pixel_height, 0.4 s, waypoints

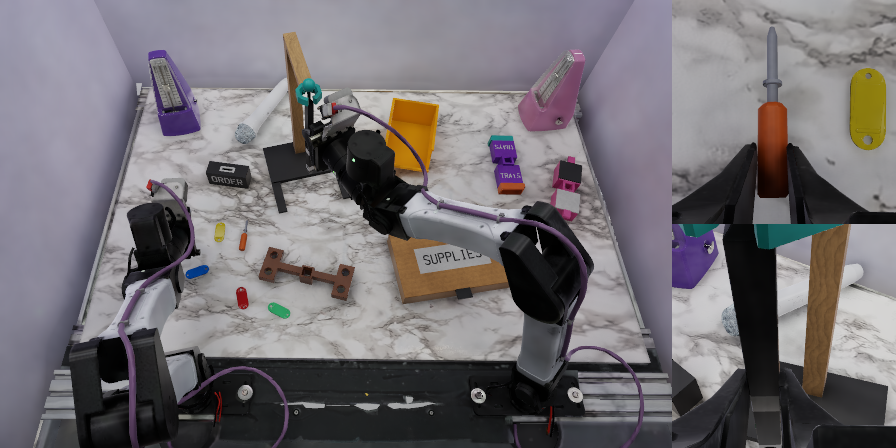R -37 693 599, -53 1 85, 85 1 53, 12. L -294 871 481, -5 53 84, 100 0 6, 13. Camera 936, 1 87 50, 100 -1 0

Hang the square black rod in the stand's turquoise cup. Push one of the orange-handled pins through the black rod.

R311132239499500499488 L186232065500500500488
